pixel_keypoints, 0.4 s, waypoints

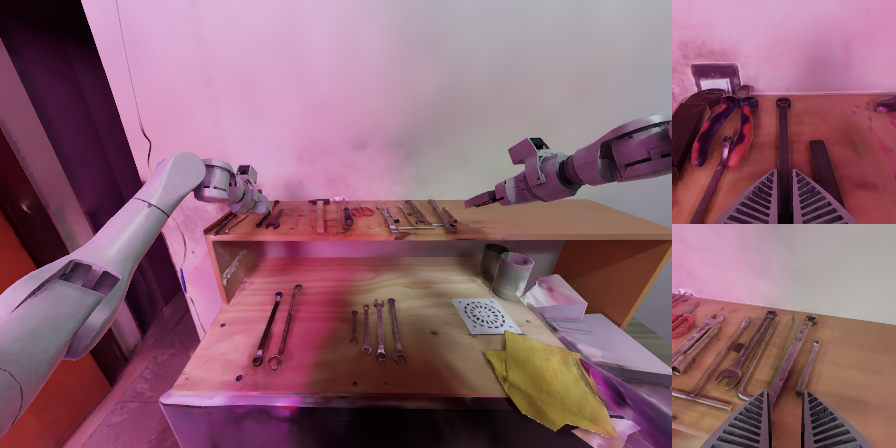R 386 -57 687, -21 17 96, 97 -11 23, 27. L -243 -41 855, 5 15 99, 100 1 -5, 9. Base. Camera 611, -1 -91 -41

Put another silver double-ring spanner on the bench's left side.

R676450500629471499645468501 L416468495432481496426481495 B500500500
